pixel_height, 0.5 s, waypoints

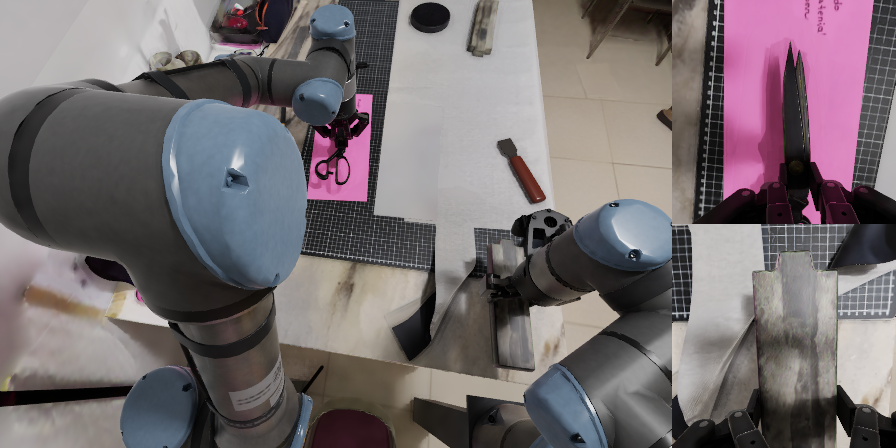R 277 648 136, 0 100 0, 99 0 -14, 65. L -29 688 538, 0 100 0, 100 0 -2, 23. Camera 742, -6 91 41, 100 6 0

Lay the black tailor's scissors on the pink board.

R509299094500500500460 L354143049500500500477
